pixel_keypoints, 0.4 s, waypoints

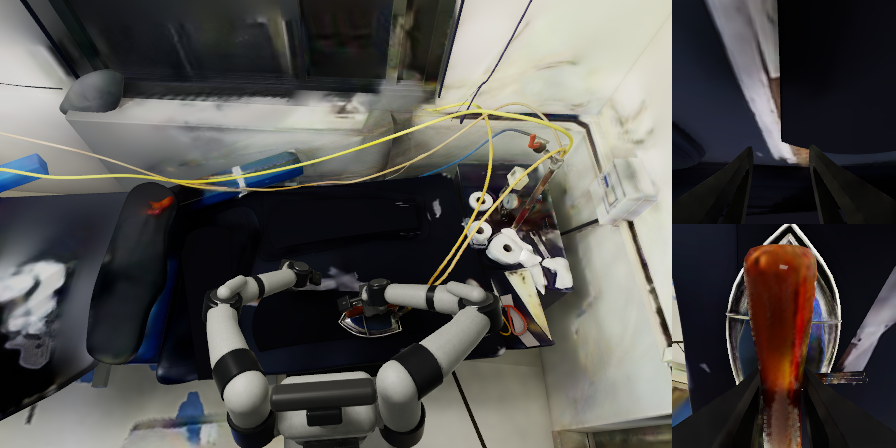R 116 277 1316, 3 54 84, -22 -82 53, 32. L -181 210 1416, -31 46 83, -4 87 -50, 44. Camera 1386, -2 -51 -86

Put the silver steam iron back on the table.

R581570504575596511576589499 L456570500448603498450574502
